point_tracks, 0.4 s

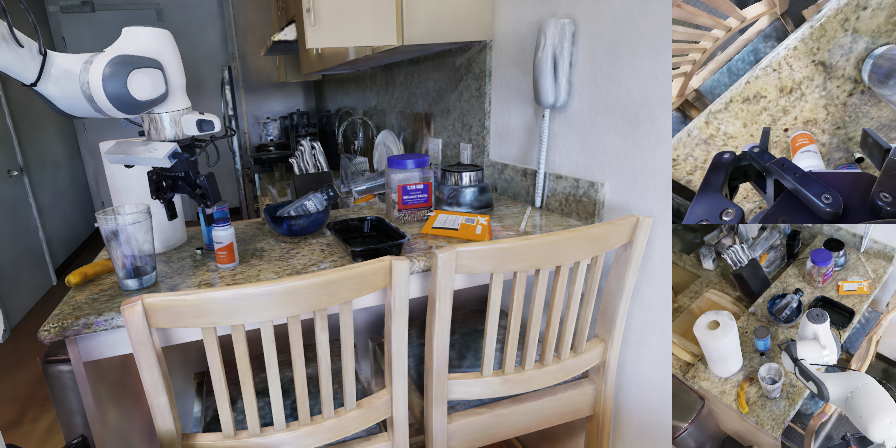R -283 -2 842, 7 91 41, -91 -11 39, 85. Camera 347, -8 -95 -29
0: (177.7, 163.4, 0.792)
1: (212.7, 225.8, 0.821)
2: (170.8, 220.0, 0.862)

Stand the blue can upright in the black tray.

0: (187.6, 152.6, 0.921)
1: (222.9, 203.1, 0.963)
2: (184.8, 201.1, 1.000)
